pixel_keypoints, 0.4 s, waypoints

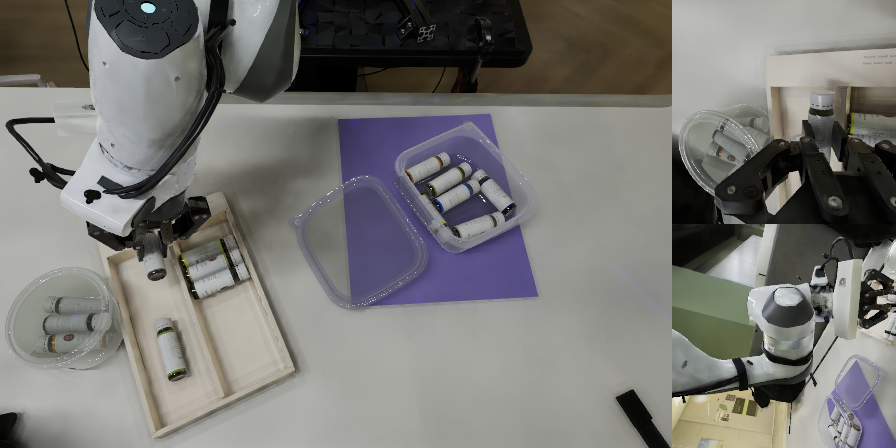R -238 32 601, -31 53 79, 88 -16 45, 23. Camera 617, 1 -46 -89

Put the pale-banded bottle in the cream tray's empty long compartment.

R314473512305554514321549498
